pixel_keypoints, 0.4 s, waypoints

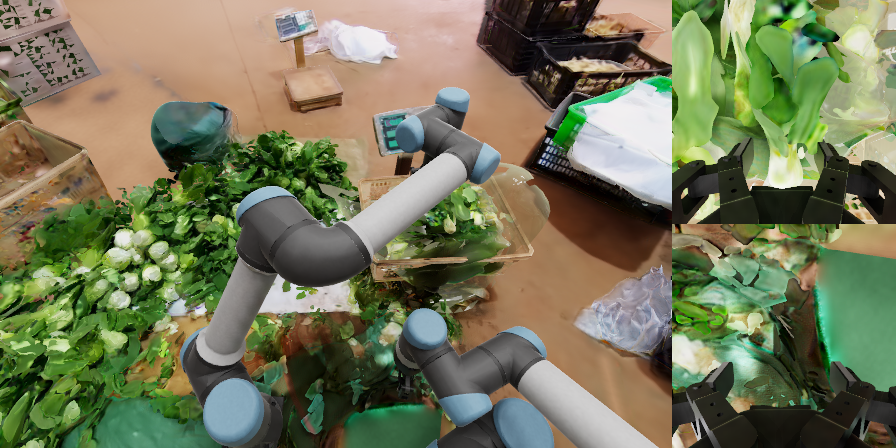R 171 379 806, 1 64 77, -17 76 -63, 85. L 281 -97 940, 3 67 74, -100 7 -3, 54. Camera 987, -1 -64 -77

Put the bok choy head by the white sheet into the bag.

R574697500566686503565754497 L603390474581442476609440477
